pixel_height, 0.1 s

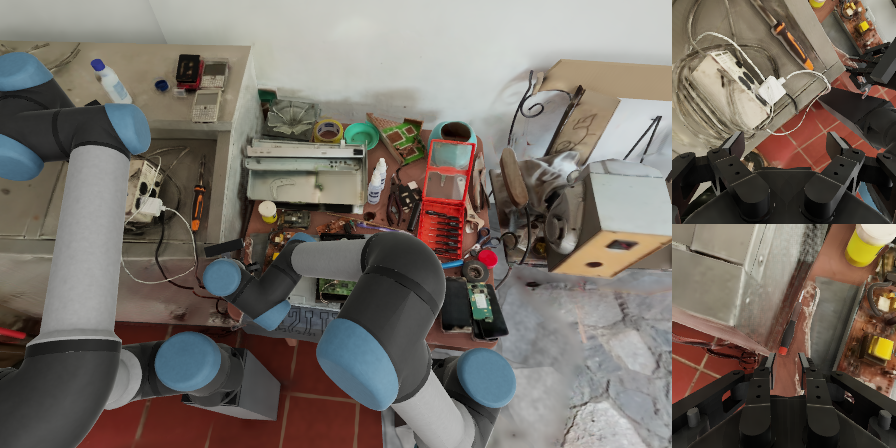R -275 1008 418, -13 90 42, 96 0 29, 23. L -490 689 493, 0 100 -1, 71 -1 -70, 85. Camera 1067, 0 87 49, 100 0 0

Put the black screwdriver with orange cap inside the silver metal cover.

R238272057500500500501
